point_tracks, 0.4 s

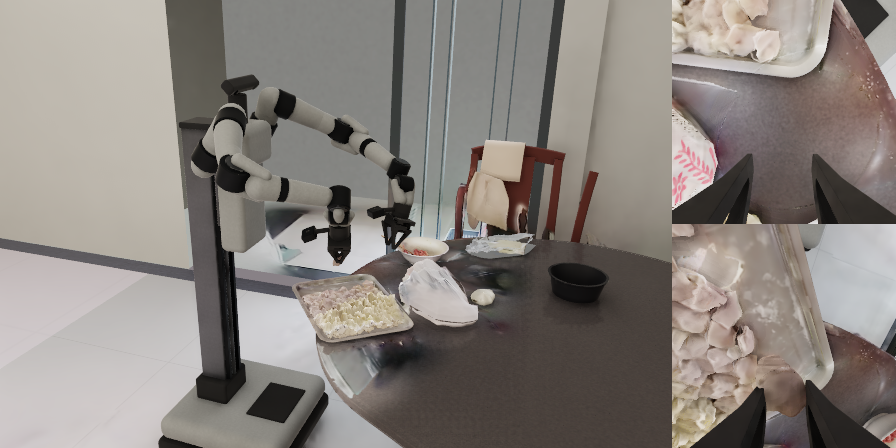R 10 102 1777, 0 78 63, 3 -63 78, 24. L 174 62 1869, -26 95 19, -42 -28 86, 37. Camera 820, 0 -94 -34
0: (339.4, 226.8, 1.702)
1: (339.1, 263.0, 1.760)
2: (339.6, 253.2, 1.794)
10: (402.0, 207.4, 1.847)
11: (387.0, 241.0, 1.894)
12: (396.1, 246.7, 1.845)

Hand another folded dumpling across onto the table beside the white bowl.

0: (345.6, 222.8, 1.697)
1: (346.1, 257.7, 1.762)
2: (347.5, 247.6, 1.793)
10: (402.0, 205.4, 1.864)
11: (383.5, 239.3, 1.890)
12: (394.8, 243.6, 1.843)
